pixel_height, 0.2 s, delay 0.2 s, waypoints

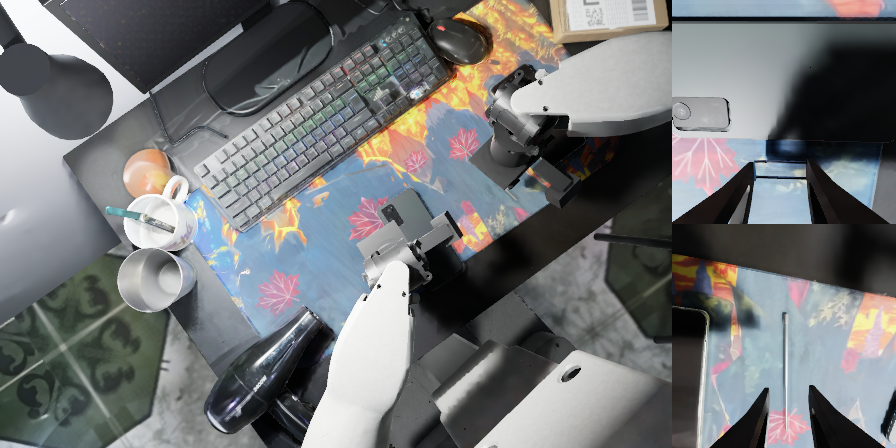R 261 834 143, 18 97 -18, -71 0 -71, 28. L 92 875 10, 8 99 10, 55 4 -84, 36. Camera 904, 0 100 7, 100 0 0

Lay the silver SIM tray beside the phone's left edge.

R505171070501501501499 L392257017499500500498
